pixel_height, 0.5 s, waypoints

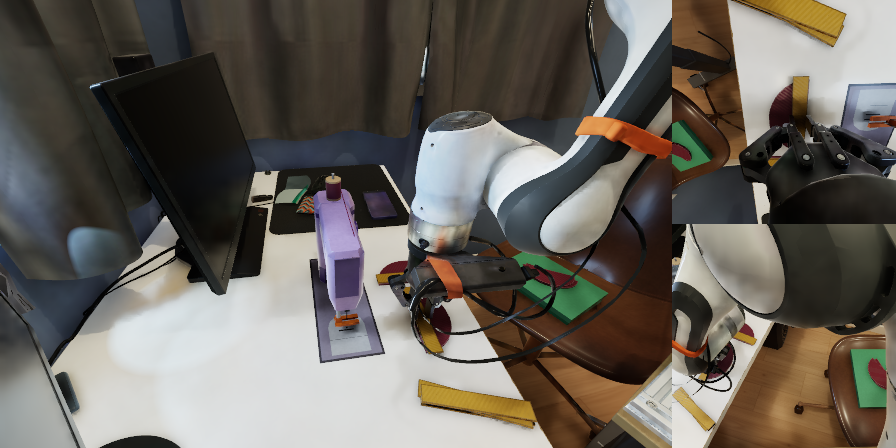R 149 437 363, 0 100 0, -99 0 -12, 25. Camera 460, -1 55 83, 100 2 0

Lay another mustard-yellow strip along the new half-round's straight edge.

R421311023500500500539
